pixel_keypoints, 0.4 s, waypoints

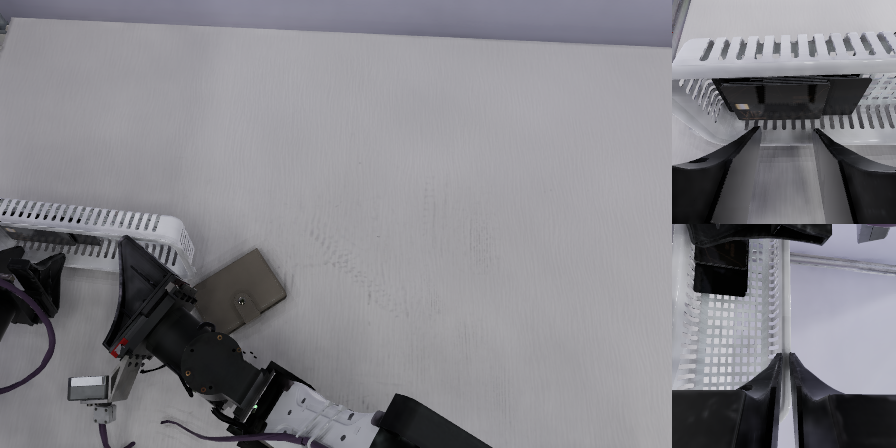R -231 32 666, -79 -59 17, -3 -24 -97, 9. L -372 40 740, 12 -78 61, 99 12 -4, 50. Camera 752, 0 -38 -92

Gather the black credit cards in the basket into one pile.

R374631501300537507294528521 L151698486222569488171559488
